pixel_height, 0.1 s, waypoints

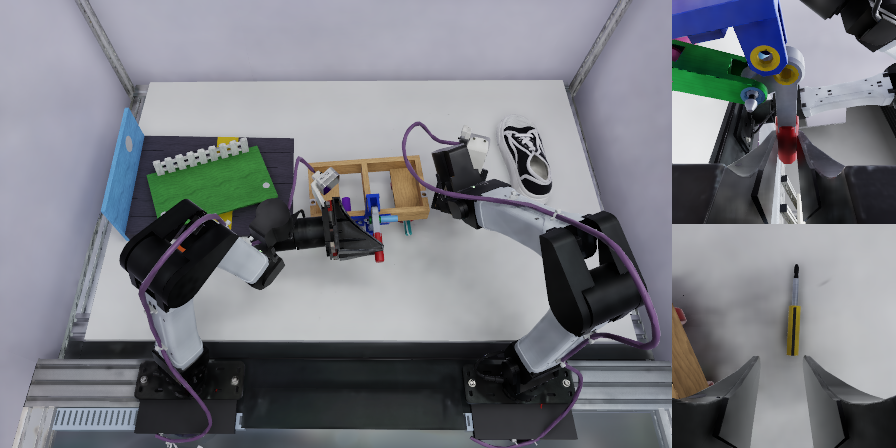R 232 892 548, 18 72 67, 96 2 -28, 37. L 55 797 397, 99 -2 11, 0 -98 -18, 16. Camera 955, -2 88 48, 100 2 0

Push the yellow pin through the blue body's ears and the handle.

R458198065502504498501 L374244153499499501484
